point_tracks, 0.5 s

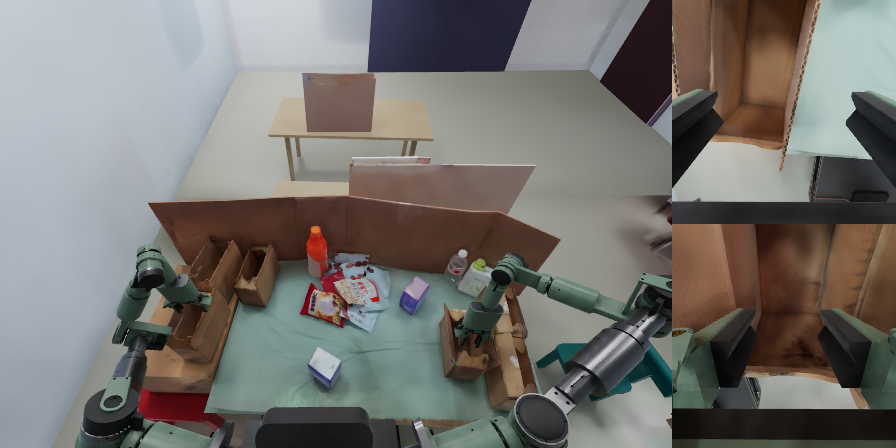R 462 411 1075, -2 80 60, 99 8 -7, 43. L -485 294 1060, 1 66 76, 100 -4 2, 75. Camera 1254, -1 -67 -75
0: (479.6, 321.5, 1.003)
1: (459.9, 341.6, 1.077)
2: (478.5, 343.5, 1.073)
10: (180.6, 293.0, 0.969)
11: (208.3, 309.4, 1.061)
12: (180.1, 310.7, 1.059)

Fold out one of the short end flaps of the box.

0: (482.0, 328.8, 0.992)
1: (461.8, 349.0, 1.065)
2: (481.4, 351.1, 1.060)
10: (181.1, 293.3, 0.969)
11: (208.8, 309.7, 1.061)
12: (180.6, 311.0, 1.059)
